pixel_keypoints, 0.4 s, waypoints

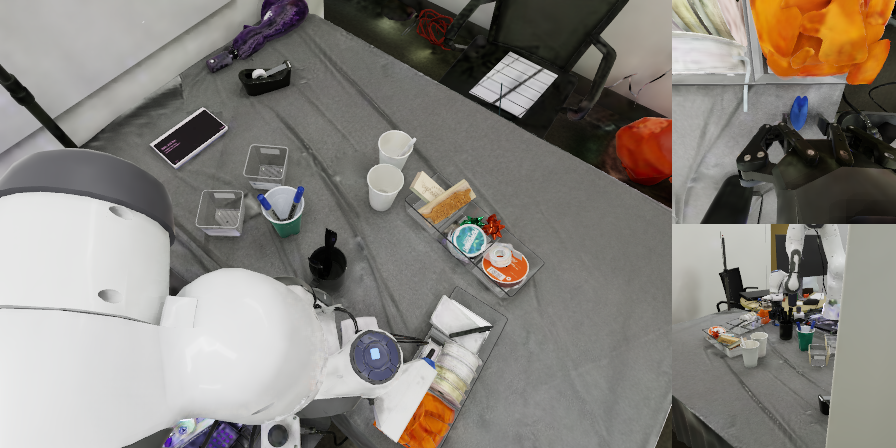R 49 327 812, 0 45 89, -62 70 -35, 54. Camera 894, 0 -45 -89

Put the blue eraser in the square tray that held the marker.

R530727515538712514515759511
